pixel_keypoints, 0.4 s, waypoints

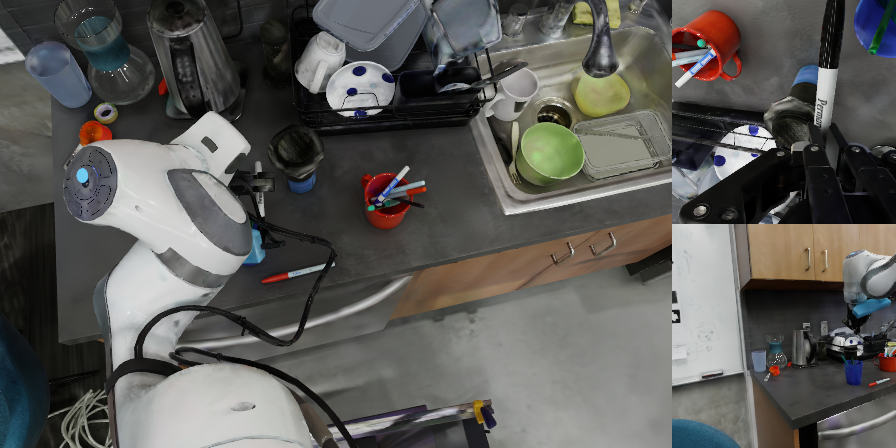R -122 -61 776, 30 -6 95, -95 2 30, 10. Camera 932, 1 -36 -93

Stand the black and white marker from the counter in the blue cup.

R377459514428431504416426499
